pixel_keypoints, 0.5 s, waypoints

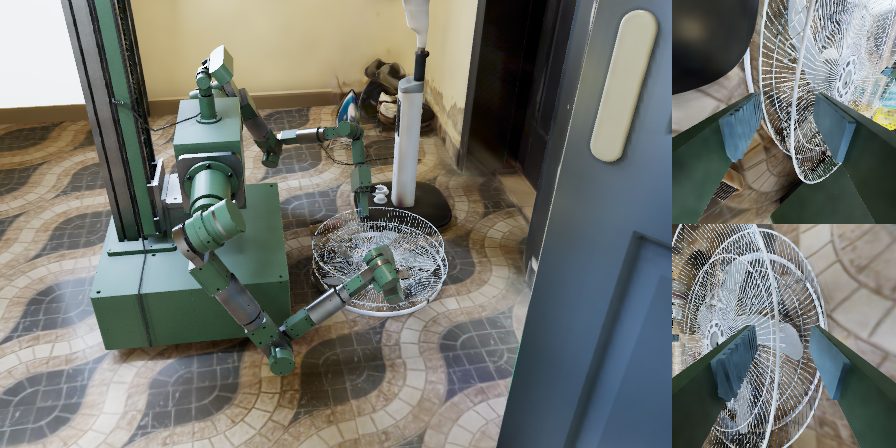R 182 181 1869, 30 34 89, 19 89 -41, 47. L 96 -42 2200, 8 99 -8, 15 -10 -98, 47. Camera 1311, 0 -83 -56

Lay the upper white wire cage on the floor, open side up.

R552575501560587496562596506 L524432500528483510526484490
